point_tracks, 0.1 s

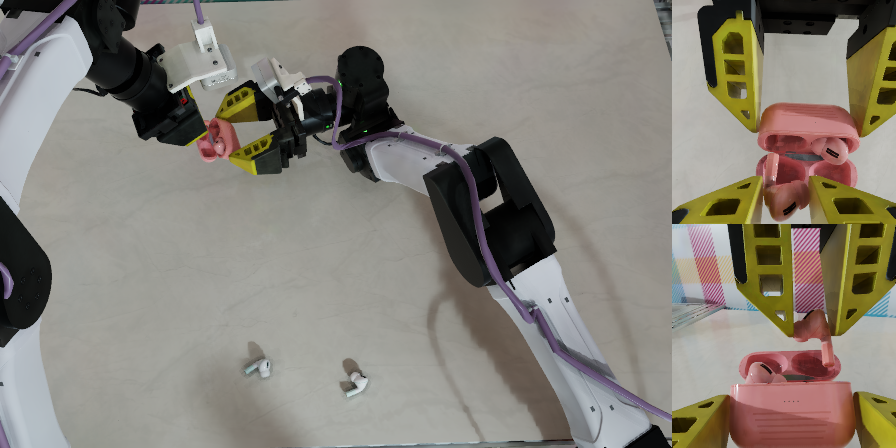R -137 -113 822, -94 31 -17, -35 -83 42, 60. L -177 -128 789, 39 27 88, 39 81 -43, 22. Camera 795, -1 -42 -91
0: (317.5, 111.6, 0.842)
1: (239.6, 161.5, 0.805)
2: (222.3, 113.8, 0.839)
10: (129.2, 75.5, 0.684)
11: (199.7, 133.9, 0.780)
12: (189.8, 109.1, 0.798)

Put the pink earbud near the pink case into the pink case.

0: (317.5, 111.6, 0.842)
1: (238.0, 157.2, 0.808)
2: (223.8, 117.8, 0.836)
10: (131.5, 76.9, 0.686)
11: (201.3, 134.1, 0.783)
12: (192.0, 110.8, 0.800)
